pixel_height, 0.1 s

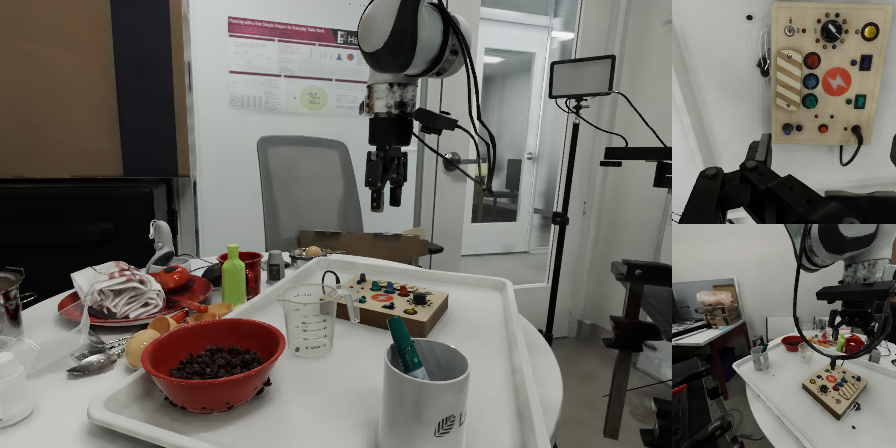R 93 104 717, 0 100 0, -48 0 -88, 83. Camera 293, 0 18 98, 100 -2 0

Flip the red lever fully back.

done
